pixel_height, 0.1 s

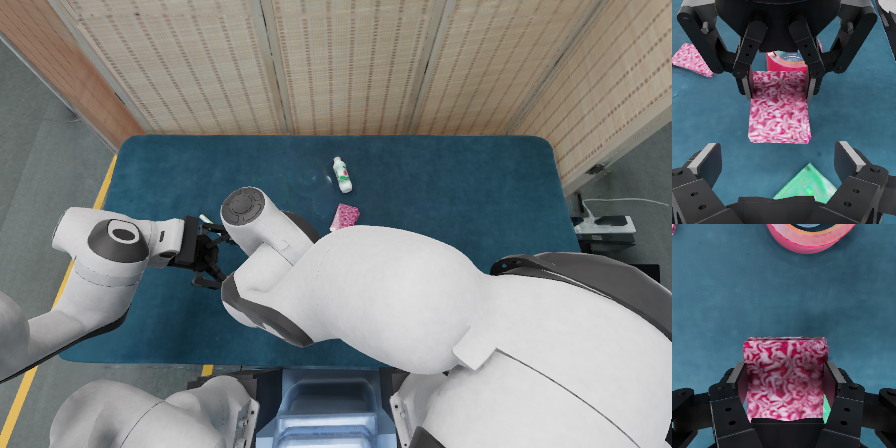R -152 775 210, 0 100 0, 2 0 -100, 54. L -244 741 209, 70 71 2, 3 -1 -100, 80. Camera 903, -2 93 37, 100 2 0

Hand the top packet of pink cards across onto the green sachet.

R281263128501500500486 L238261164500500500499
